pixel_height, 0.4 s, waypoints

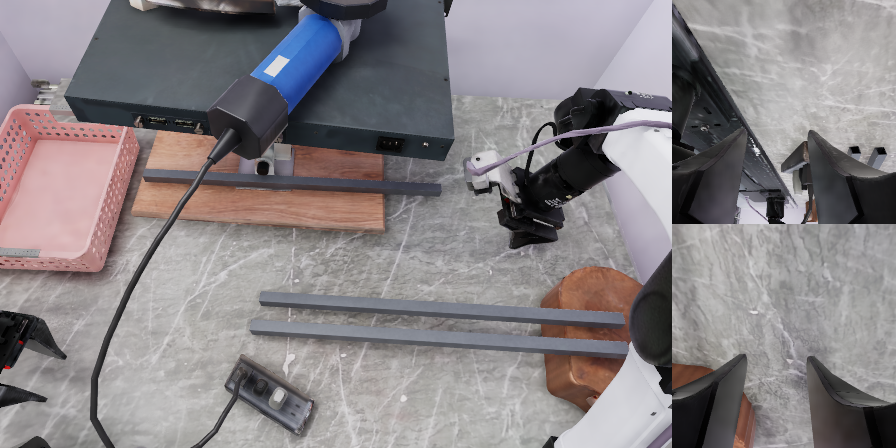R 307 603 360, -39 92 1, 3 1 100, 43. L -330 598 131, 9 100 -3, 17 1 99, 47. Camera 700, 5 86 51, 100 -6 0

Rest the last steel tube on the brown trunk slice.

R441174070507497512501 L041374102500500500501
